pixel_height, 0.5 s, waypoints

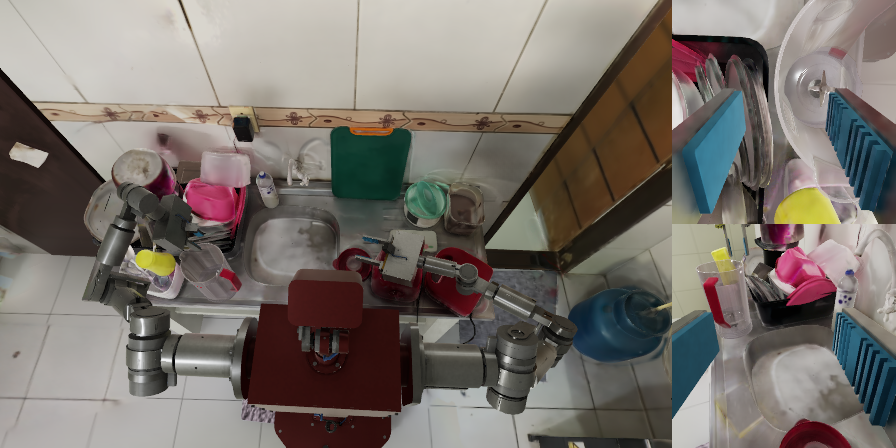R 75 1070 479, -92 21 34, 35 0 94, 59. L -444 1127 532, 28 96 0, -1 0 -100, 41. Camera 1508, -1 89 46, 100 1 0

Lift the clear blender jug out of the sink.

R364249435500500500501 L206246340500500500499
